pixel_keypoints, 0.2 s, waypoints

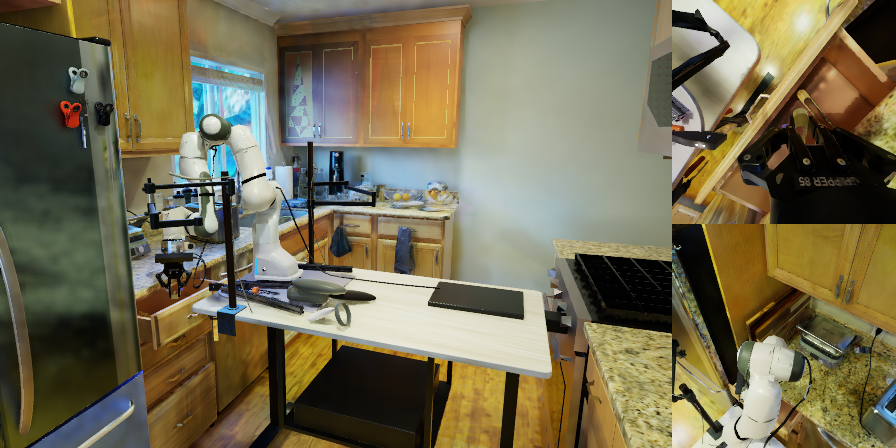R -633 275 1718, 0 100 9, -96 2 -28, 25. Camera 578, 0 -98 -20

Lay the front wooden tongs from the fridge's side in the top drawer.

R340568504345611513340612513
